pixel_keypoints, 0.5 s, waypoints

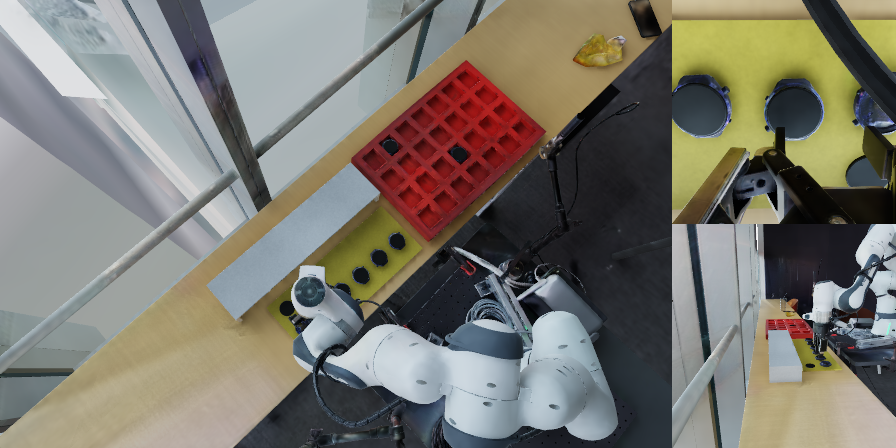R -66 239 1412, -2 28 96, -73 65 -21, 61. Camera 1466, 1 -28 -96

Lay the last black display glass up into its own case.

R450616502465609502442640502
